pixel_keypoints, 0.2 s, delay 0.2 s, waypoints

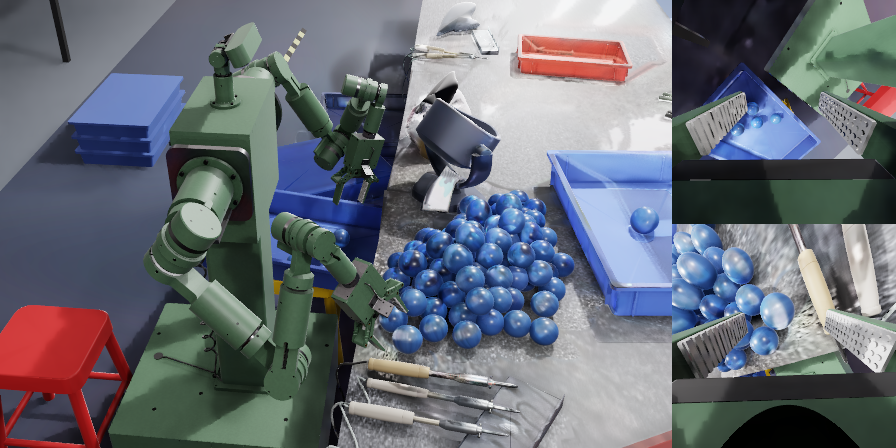R 119 222 1536, 42 55 72, -52 80 -30, 85. L 35 -63 2138, -26 85 46, -80 7 -59, 84. Camera 1141, 0 -83 -56

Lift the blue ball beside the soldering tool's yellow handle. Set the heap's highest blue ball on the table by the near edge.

R538615503577629496540679512 L535390455514456445548453445
